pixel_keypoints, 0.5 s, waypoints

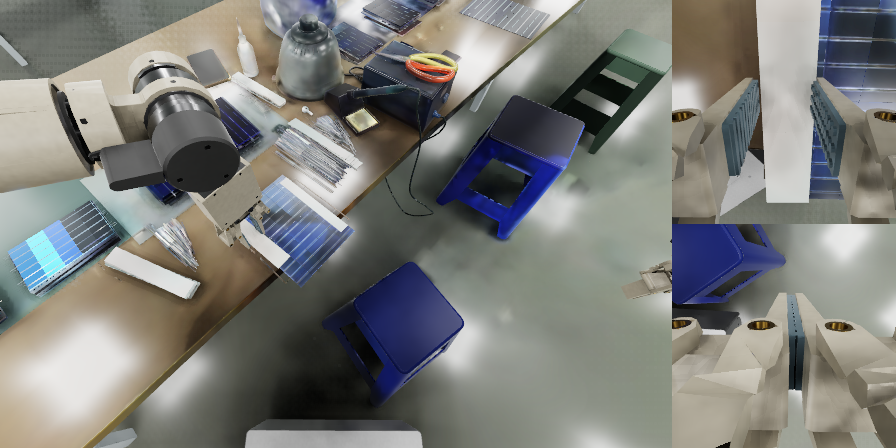R 463 102 448, 0 47 89, 100 -4 2, 0. L -157 20 542, -1 47 88, 64 -68 36, 29. Base. Head 0 62. Camera 542, 0 -47 -88

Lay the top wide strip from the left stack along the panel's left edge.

R876558500 L407462512434503507416526512 B500500500 E500500
